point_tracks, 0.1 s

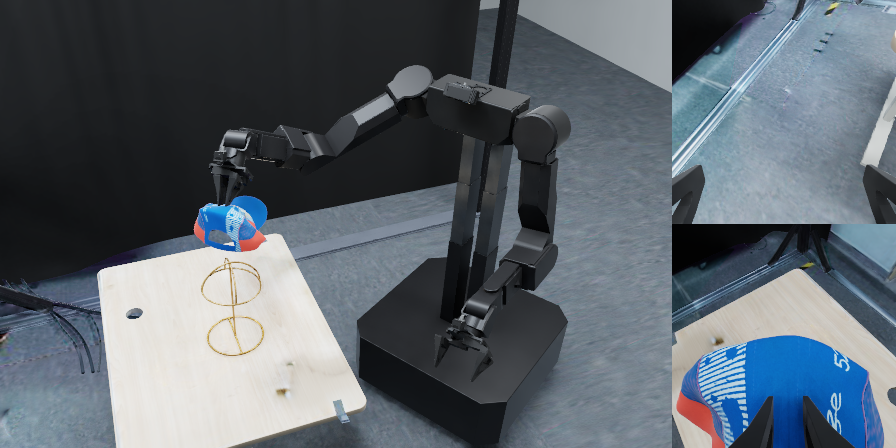R -287 -55 1696, -19 94 -27, -97 -13 21, 17. L 298 365 1665, -45 85 -28, -78 -22 58, 99. Base. Camera 1302, 0 -83 -56
0: (234.3, 159.2, 1.729)
1: (230.5, 203.3, 1.692)
2: (216.8, 201.4, 1.700)
10: (473.5, 326.9, 1.698)
11: (434.1, 361.5, 1.700)
12: (476.4, 378.0, 1.630)
base: (0.000, 0.000, 0.000)

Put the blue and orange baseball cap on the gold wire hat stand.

0: (233.1, 164.2, 1.709)
1: (225.4, 208.5, 1.676)
2: (218.0, 207.4, 1.680)
10: (473.5, 326.9, 1.698)
11: (434.1, 361.5, 1.700)
12: (476.3, 378.0, 1.630)
